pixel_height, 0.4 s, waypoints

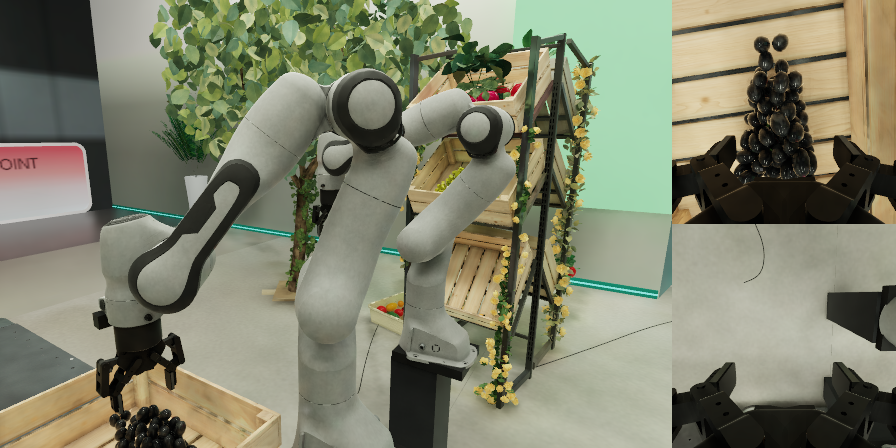R -12 313 1309, 1 100 -3, 82 -3 -57, 85. L -345 459 668, 1 100 0, 66 0 75, 85. Camera 625, 0 20 98, 100 0 0

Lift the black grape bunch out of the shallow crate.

L148423111500500500500
